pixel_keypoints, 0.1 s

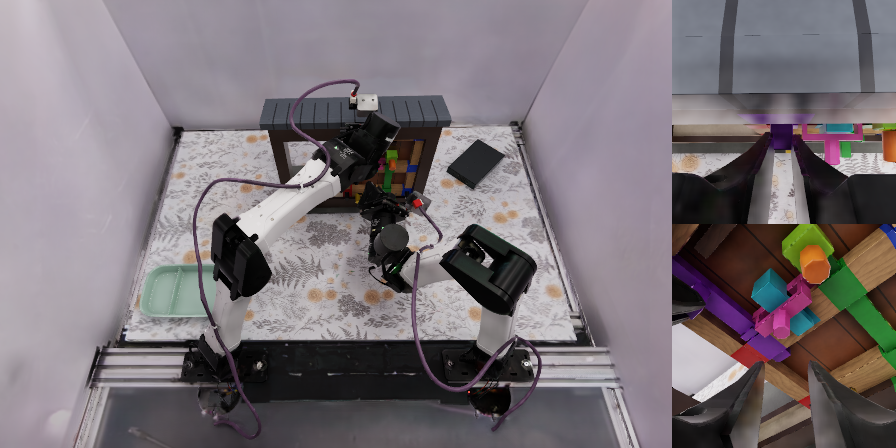R 96 -89 939, 11 -91 39, 74 34 58, 29. L 52 -169 910, 0 -47 88, 100 0 0, 13. Camera 949, -2 -51 -86

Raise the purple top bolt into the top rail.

R535513500533441502545451498 L525414479527386480518387480
